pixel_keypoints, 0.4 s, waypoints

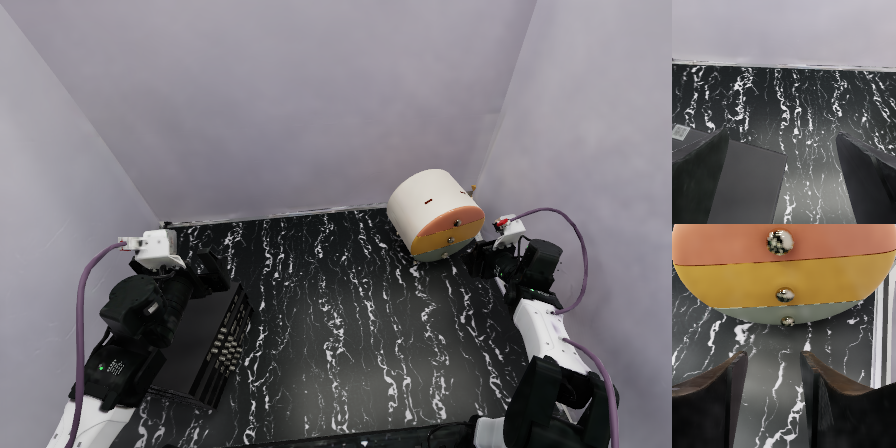R 356 78 823, -29 -47 84, 96 -20 22, 42. L -274 75 641, -1 -67 75, 99 -12 -10, 89. Camera 873, -3 -65 -76

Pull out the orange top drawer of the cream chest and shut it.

R673578500627540495651529496 L345632500
